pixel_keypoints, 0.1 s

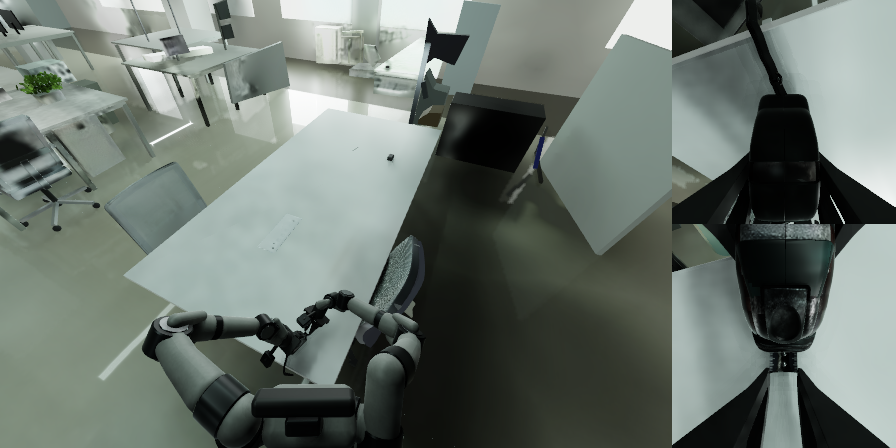R -116 451 1101, -43 87 26, -72 -50 47, 22. L -172 469 1035, 18 52 83, -74 -49 47, 42. Camera 1141, 0 -70 -72

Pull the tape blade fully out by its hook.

R484625500475661504470655498 L447669499456674489459679508
